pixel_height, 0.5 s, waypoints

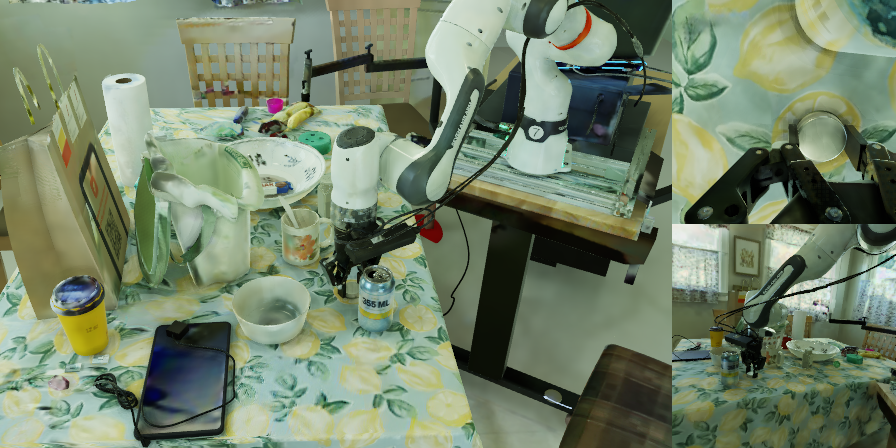R 36 819 1004, 0 100 0, -86 0 -52, 42. Camera 830, 0 55 84, 100 -1 0

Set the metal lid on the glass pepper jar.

R352285020500500500460
